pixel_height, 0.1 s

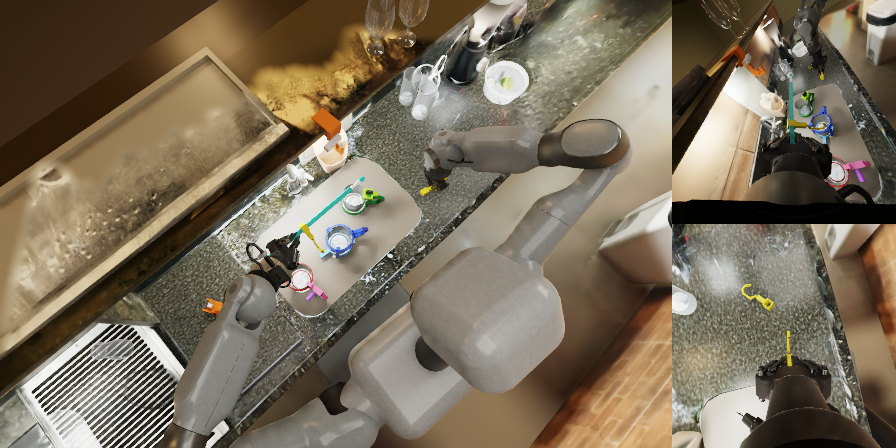R 331 1229 503, 10 99 6, 49 0 -87, 12. L -107 992 268, 25 68 69, 60 45 -66, 12. Camera 1272, 0 96 29, 100 0 0

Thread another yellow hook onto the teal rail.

R432187043500500500488 L296235287504500502488
